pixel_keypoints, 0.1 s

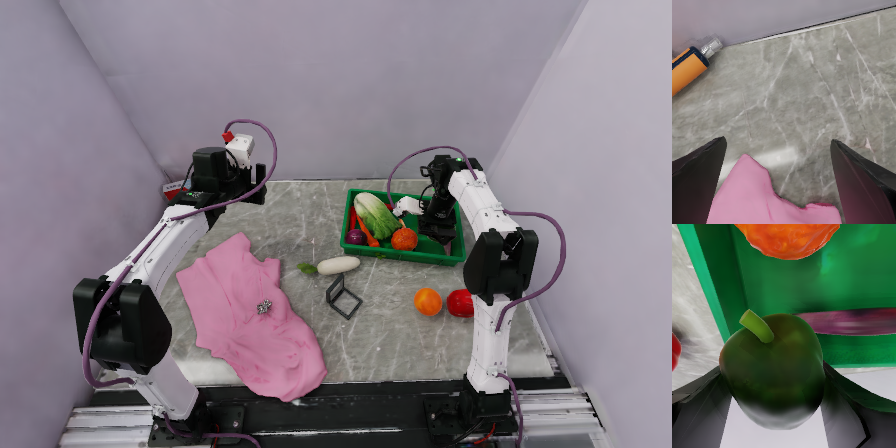R 303 24 884, -4 59 80, 12 -79 59, 66. L -235 -105 821, 16 -41 90, 98 20 -9, 85. Camera 823, 1 -62 -79

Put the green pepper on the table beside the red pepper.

R621467473606516492605496465 L392465500432448500395437500
